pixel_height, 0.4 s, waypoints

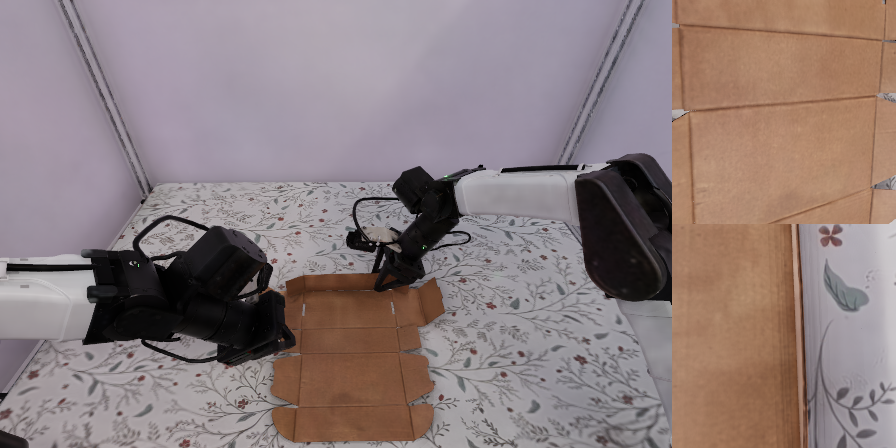R 76 534 468, -56 83 -6, 0 7 100, 42. L -76 465 290, 55 80 26, 82 -57 2, 0. Camera 578, -1 64 77, 100 2 0

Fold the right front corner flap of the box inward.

R381263085495523492501 L289340113500500500500
